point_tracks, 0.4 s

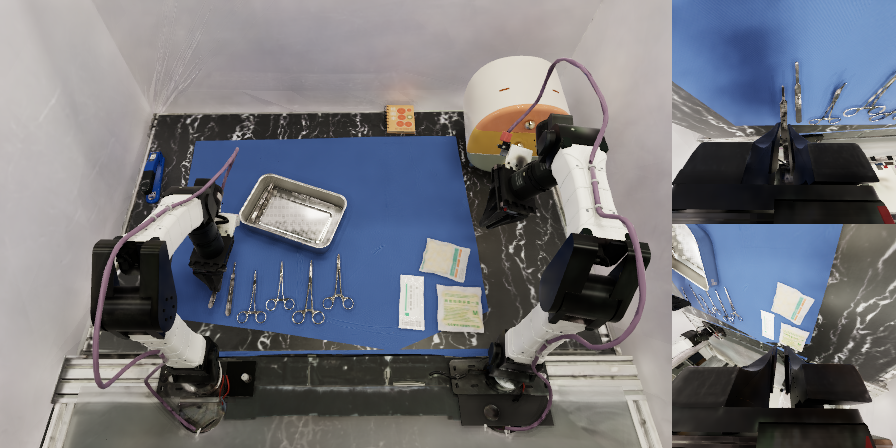R 316 -9 893, -40 33 86, 91 19 36, 13. L -270 133 968, 2 60 80, 99 9 -9, 10. Camera 944, -2 -50 -86
0: (533.9, 197.7, 0.790)
1: (481.7, 218.0, 0.887)
2: (494.0, 221.0, 0.899)
10: (202.0, 254.3, 0.872)
11: (222.5, 283.8, 0.967)
12: (209.9, 282.4, 0.970)

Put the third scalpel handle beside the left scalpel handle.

0: (533.8, 197.8, 0.790)
1: (481.9, 218.1, 0.887)
2: (493.8, 221.0, 0.899)
10: (202.5, 259.1, 0.892)
11: (221.5, 282.0, 0.994)
12: (212.9, 282.1, 0.995)
